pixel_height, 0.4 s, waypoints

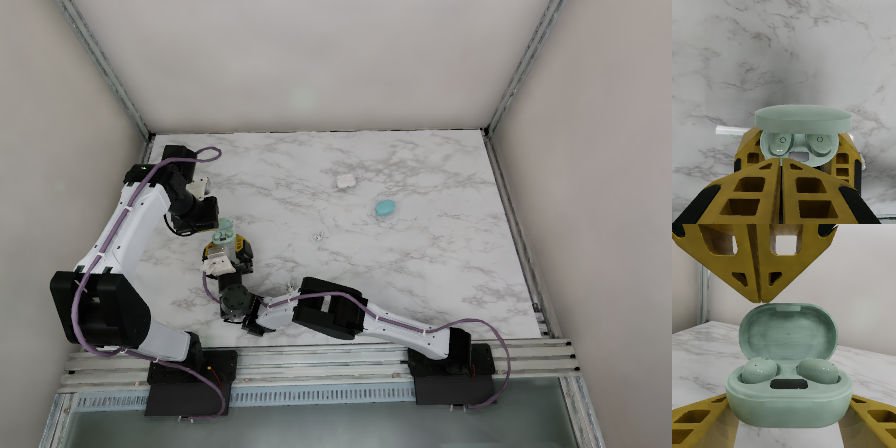R -269 839 430, -19 -13 97, 97 -17 17, 57. L -293 777 434, 13 98 16, 97 -15 17, 1. Camera 938, 1 87 50, 100 -1 0

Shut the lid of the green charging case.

R227240099500500500460 L214222171500500501501
